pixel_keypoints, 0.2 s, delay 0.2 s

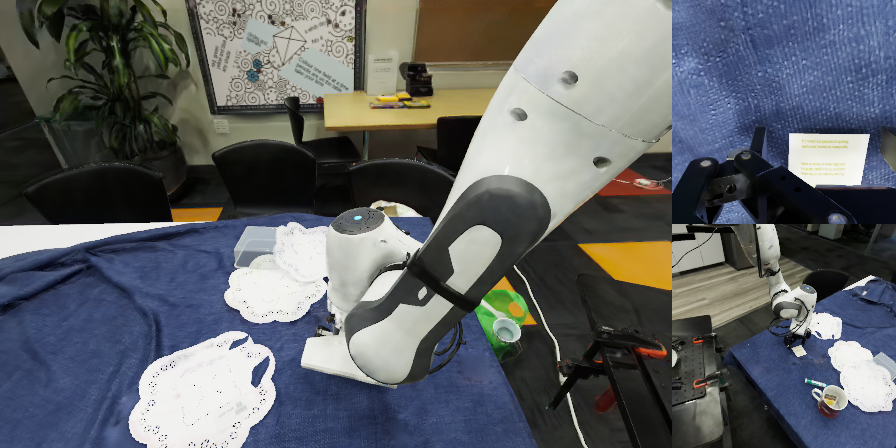R 35 278 605, 2 83 56, -97 -12 22, 84. Camera 579, -2 -83 -56

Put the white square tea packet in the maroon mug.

R517662503546733502489714504
